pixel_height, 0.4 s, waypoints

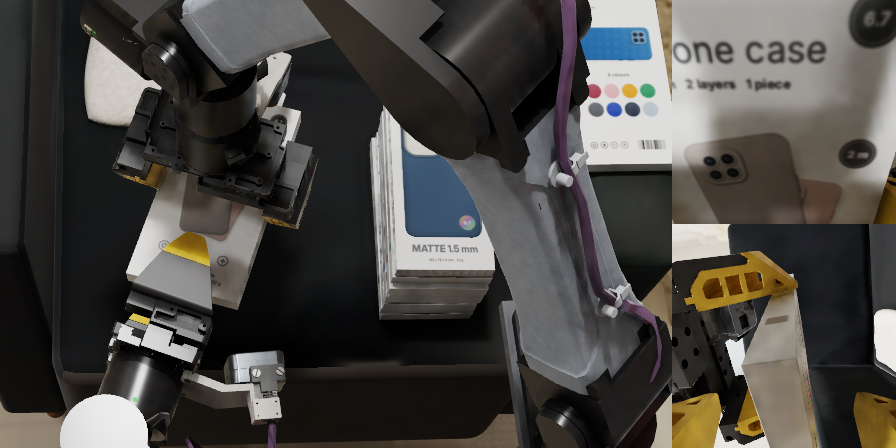R -14 1003 377, 30 0 96, -8 100 2, 67. L 5 1005 441, 3 100 -4, 96 -4 -29, 88. Camera 1229, 9 92 38, 100 -10 0

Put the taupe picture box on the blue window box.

R186268221495498489501 L250119220502496503490
